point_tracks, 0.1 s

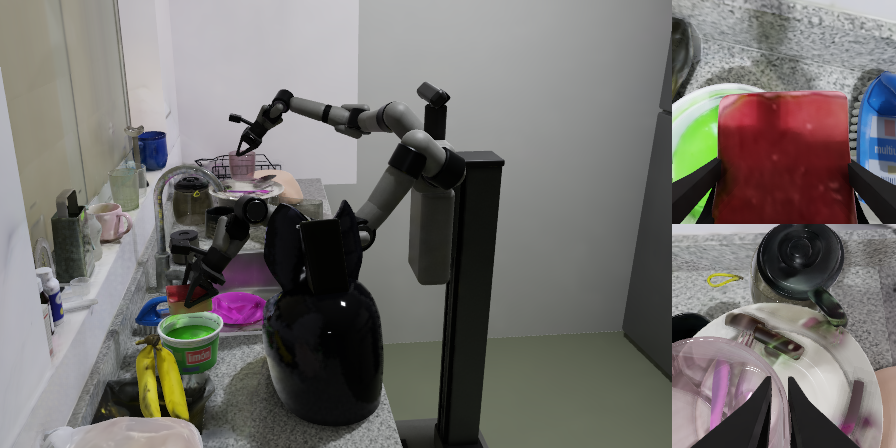R -343 -250 2351, -65 74 19, -9 -32 94, 10. L -342 167 1524, -62 78 7, -33 -34 88, 66. Base. Camera 821, 0 -94 -34
0: (260.3, 127.4, 2.328)
1: (239.0, 154.3, 2.336)
2: (239.4, 152.4, 2.365)
10: (219.0, 255.8, 1.516)
11: (184.9, 288.7, 1.562)
12: (189.9, 304.8, 1.486)
base: (0.000, 0.000, 0.000)

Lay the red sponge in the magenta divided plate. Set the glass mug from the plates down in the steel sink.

0: (259.9, 126.8, 2.323)
1: (238.6, 153.5, 2.335)
2: (238.8, 152.3, 2.354)
10: (218.7, 254.3, 1.519)
11: (185.2, 288.1, 1.561)
12: (188.8, 301.8, 1.494)
